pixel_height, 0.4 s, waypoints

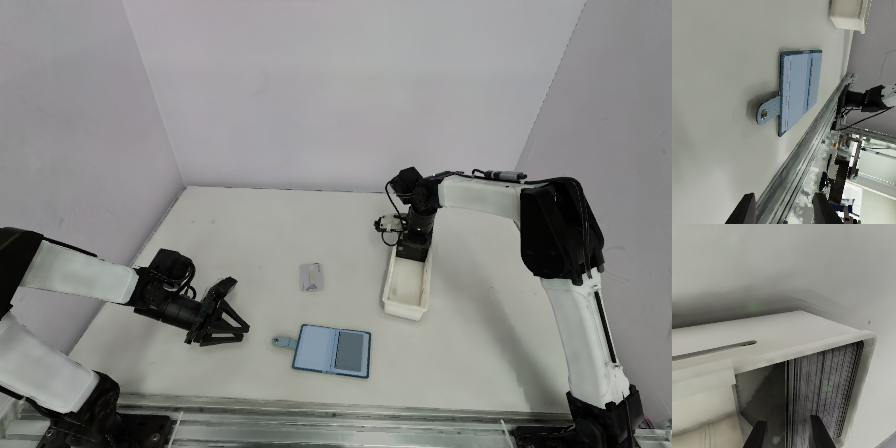R 224 599 645, 13 91 39, 24 -41 88, 22. L -185 599 366, 88 47 -7, 47 -88 -3, 33. Camera 664, 1 65 76, 100 -2 0

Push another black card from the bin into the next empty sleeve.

R415238066503502501501 L239332065499500500501
